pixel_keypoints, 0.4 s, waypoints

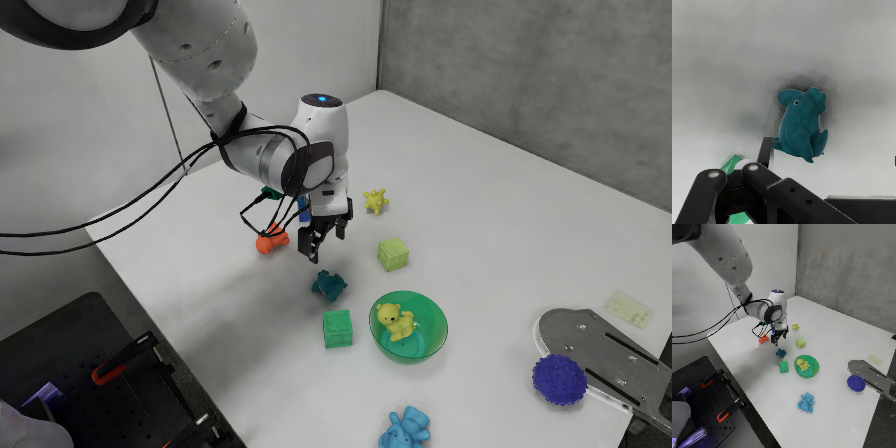R -19 56 863, 0 74 67, 62 -53 58, 88. Camera 744, 1 -73 -69

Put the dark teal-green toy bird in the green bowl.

R490528542473604543506564535
